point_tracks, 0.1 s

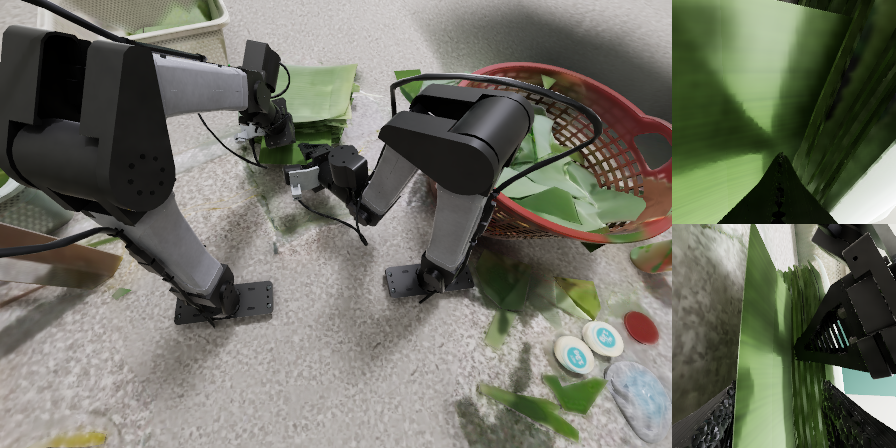R -83 -176 594, -65 -59 48, 5 -67 -74, 50. L -124 -239 619, 18 -6 98, -18 -98 -3, 0. Camera 561, 5 -39 -92
0: (333.8, 178.3, 0.536)
1: (304.3, 166.9, 0.620)
2: (302.8, 142.6, 0.568)
10: (268.8, 117.1, 0.501)
11: (288.9, 130.8, 0.619)
12: (290.3, 138.3, 0.619)

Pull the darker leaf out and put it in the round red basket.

0: (335.5, 178.6, 0.543)
1: (307.2, 165.8, 0.625)
2: (305.9, 148.0, 0.588)
10: (270.7, 115.5, 0.504)
11: (290.2, 128.5, 0.622)
12: (291.6, 136.0, 0.623)
